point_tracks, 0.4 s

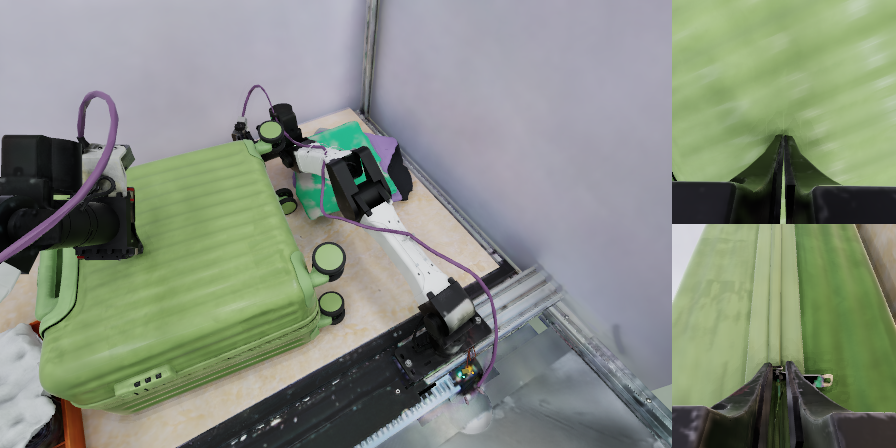R -259 -123 877, -88 39 -28, 2 62 79, 12. L -320 33 581, 0 -2 100, 100 0 0, 0. Camera 753, 0 -60 -80
0: (274.4, 156.3, 0.911)
1: (226.7, 168.2, 0.865)
2: (230.0, 177.7, 0.890)
10: (83.3, 251.8, 0.461)
11: (141.7, 244.8, 0.581)
12: (129.2, 244.8, 0.581)

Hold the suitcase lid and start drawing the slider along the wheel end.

0: (280.9, 148.2, 0.894)
1: (231.8, 158.8, 0.856)
2: (234.1, 165.9, 0.877)
10: (89.1, 256.3, 0.471)
11: (145.1, 252.3, 0.591)
12: (132.8, 252.4, 0.591)
